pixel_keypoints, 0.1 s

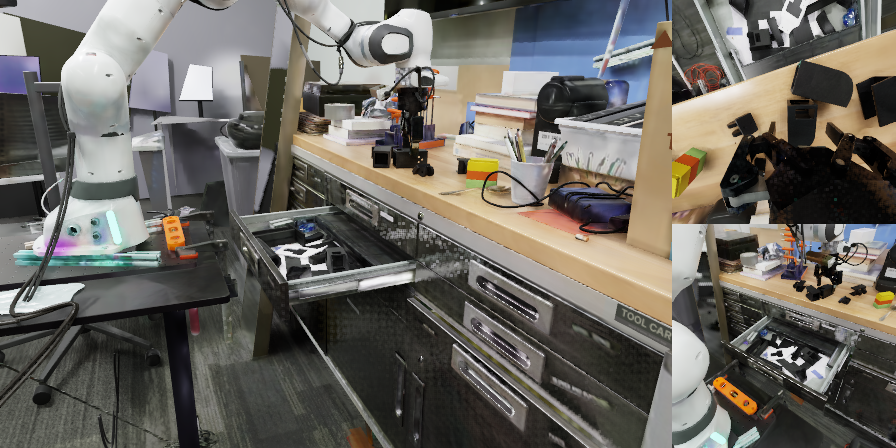R 193 -181 1263, 0 95 30, -7 -30 95, 84. Camera 257, 0 -95 -31

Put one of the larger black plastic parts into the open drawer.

R572330499576405500566394500
